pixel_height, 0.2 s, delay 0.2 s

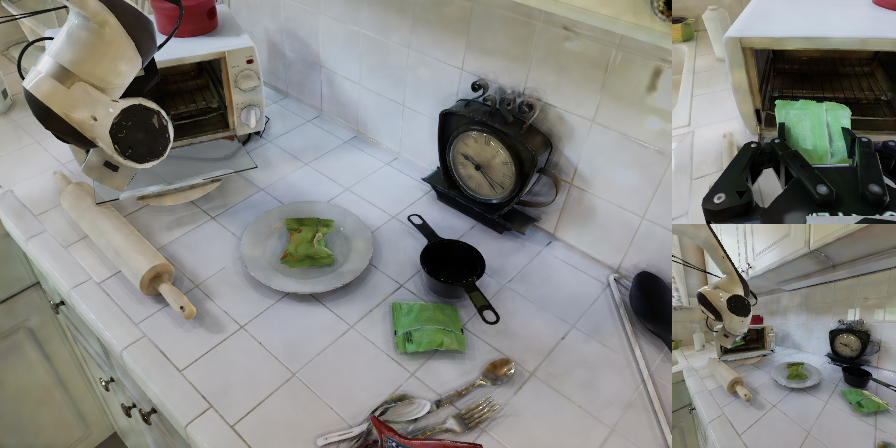R -359 530 836, -39 47 79, 90 1 44, 59. Camera 659, 0 67 74, 100 0 0

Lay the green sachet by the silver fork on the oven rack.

R126111114500500499461
